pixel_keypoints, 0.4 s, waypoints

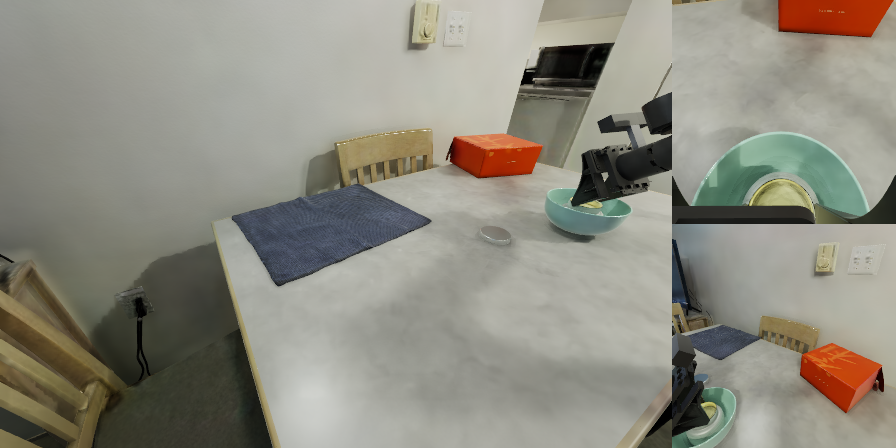R 569 -52 608, -13 19 97, 98 -13 16, 55. Camera 351, -3 -86 -51

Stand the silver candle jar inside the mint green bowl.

R818442501733472497767465503
